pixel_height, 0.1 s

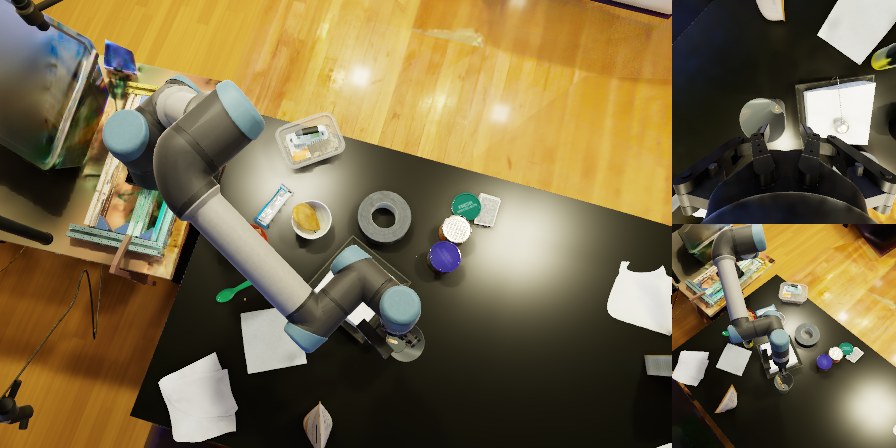R 142 1187 60, 7 100 -7, -67 10 74, 50. Camera 1405, 0 97 26, 100 0 0

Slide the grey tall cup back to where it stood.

R394325240499500499499
